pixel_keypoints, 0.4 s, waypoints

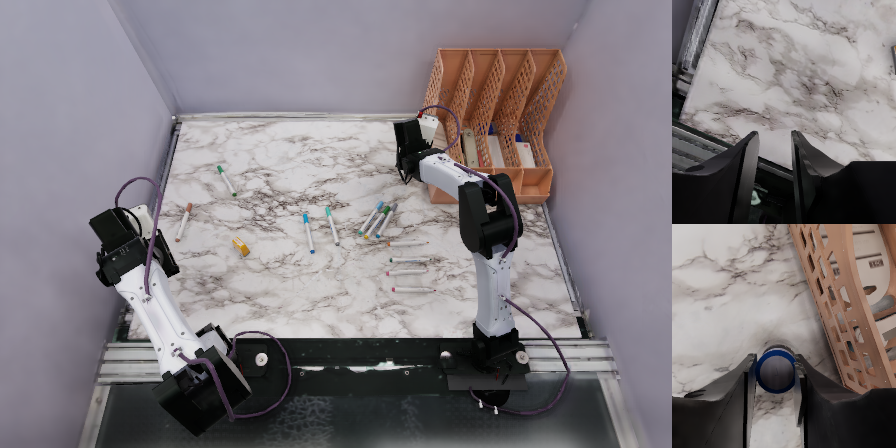R 224 -185 1136, 25 -33 91, 95 28 -16, 27. L -383 105 862, -23 3 97, 89 -40 22, 25. Camera 959, 0 -48 -88

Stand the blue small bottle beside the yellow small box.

R572417496570404496582408498 L316579500341563501318578499
